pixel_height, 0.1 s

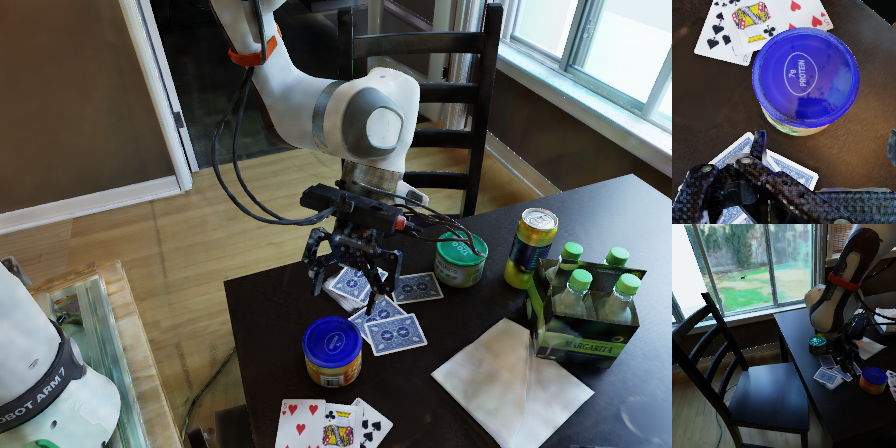R -16 548 442, -25 83 -49, -90 -1 44, 88. Camera 623, -3 66 76, 100 4 0

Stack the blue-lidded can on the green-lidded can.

R348303081497497501500
